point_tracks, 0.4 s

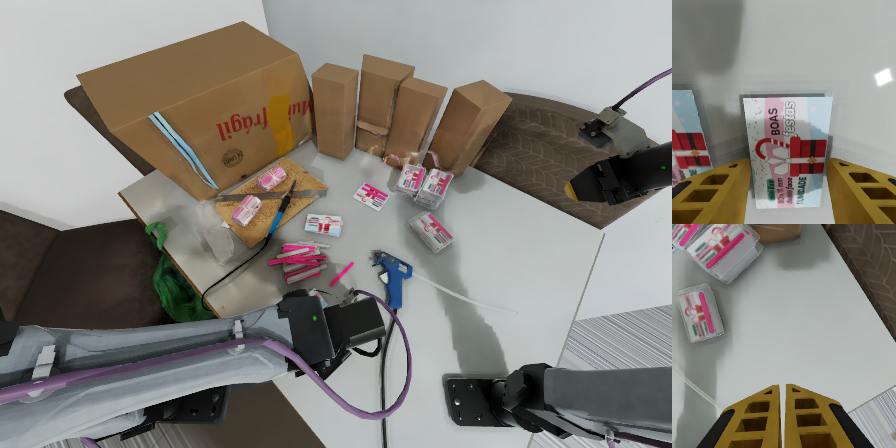R 427 -62 416, -13 15 98, 94 -28 17, 0. L -23 240 475, 6 47 88, 64 66 -40, 48. Camera 547, 0 -51 -86
0: (680.4, 161.2, 0.298)
1: (569.9, 190.7, 0.414)
2: (578.5, 187.8, 0.418)
10: (317.1, 339.3, 0.370)
11: (335.5, 356.1, 0.462)
12: (314.8, 327.3, 0.489)

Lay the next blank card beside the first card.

0: (680.4, 161.1, 0.299)
1: (570.0, 190.7, 0.414)
2: (578.5, 187.8, 0.418)
10: (318.1, 338.4, 0.367)
11: (336.2, 353.9, 0.460)
12: (317.2, 327.5, 0.485)
